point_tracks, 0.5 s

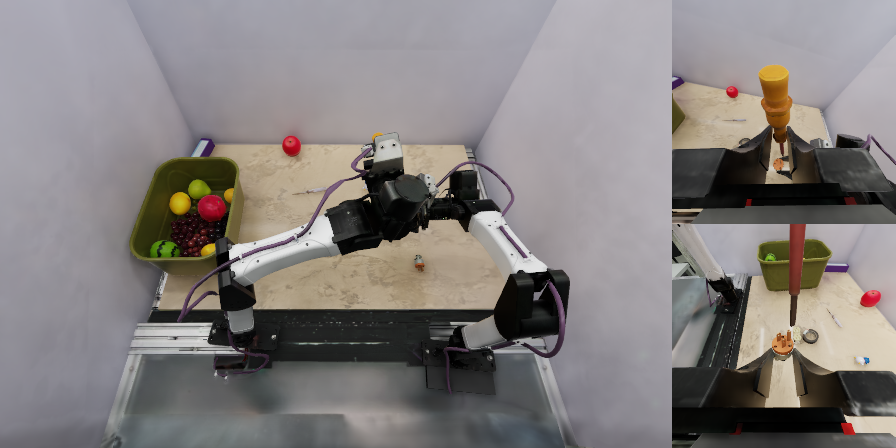R 156 -16 845, -98 3 19, 8 -85 53, 32. L 107 -125 682, -2 -82 57, 96 -17 -21, 18. Camera 953, 1 -52 -86
0: (438.8, 216.6, 0.822)
1: (393.2, 226.3, 0.831)
2: (392.8, 210.5, 0.859)
10: (390.8, 210.5, 0.614)
11: (393.0, 165.5, 0.678)
12: (375.6, 169.0, 0.686)

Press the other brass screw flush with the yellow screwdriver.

0: (438.8, 216.6, 0.822)
1: (393.1, 221.3, 0.840)
2: (392.9, 215.2, 0.850)
10: (393.7, 215.2, 0.633)
11: (391.1, 172.5, 0.701)
12: (382.2, 173.9, 0.704)
